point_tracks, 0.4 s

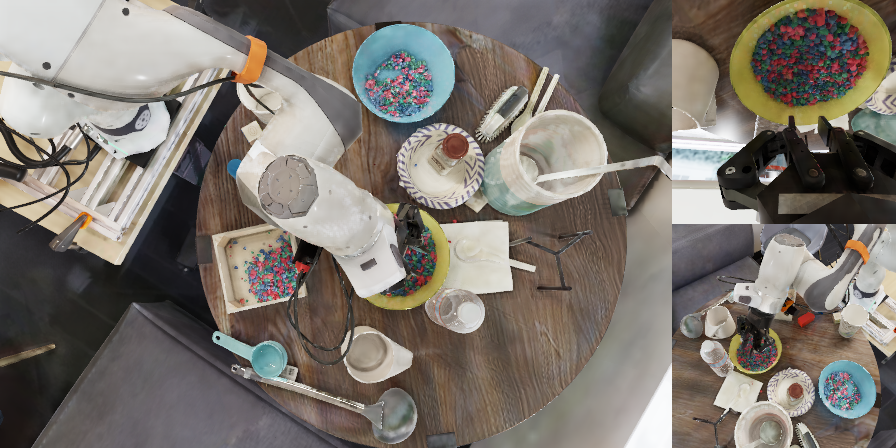R 126 57 813, 51 28 81, 35 -93 10, 31. Camera 919, 0 -11 -99
0: (382.4, 240.6, 0.716)
1: (410.5, 275.3, 0.811)
2: (421.3, 245.2, 0.816)

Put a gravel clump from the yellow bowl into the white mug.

0: (379.2, 244.1, 0.772)
1: (405.1, 276.3, 0.867)
2: (415.6, 248.6, 0.872)
